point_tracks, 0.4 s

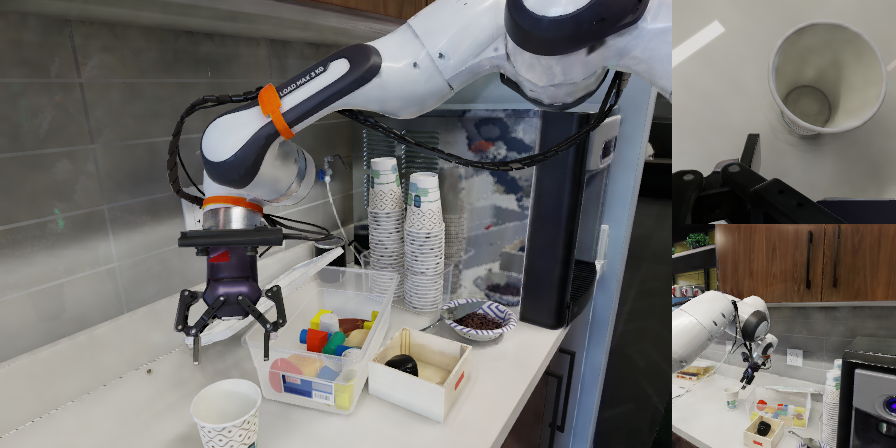R -145 195 600, 8 96 -28, -99 4 -14, 89. Camera 488, -3 -96 -29
0: (231.9, 278.2, 0.634)
1: (271.8, 360.2, 0.608)
2: (192.3, 366.7, 0.592)

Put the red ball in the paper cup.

0: (271.8, 254.6, 0.648)
1: (299.2, 338.2, 0.643)
2: (224.7, 333.2, 0.622)
